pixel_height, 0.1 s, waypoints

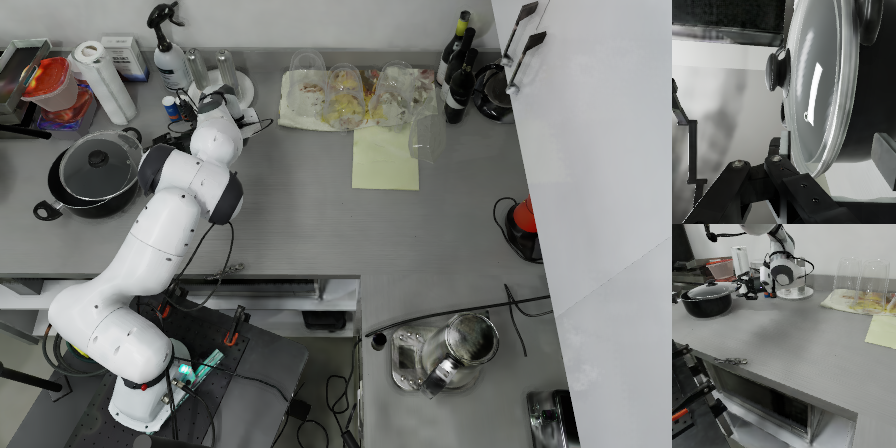R -550 1235 834, -94 16 -29, 13 99 10, 60. Camera 1360, 0 89 45, 100 0 0

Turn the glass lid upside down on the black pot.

R152154125495507509499
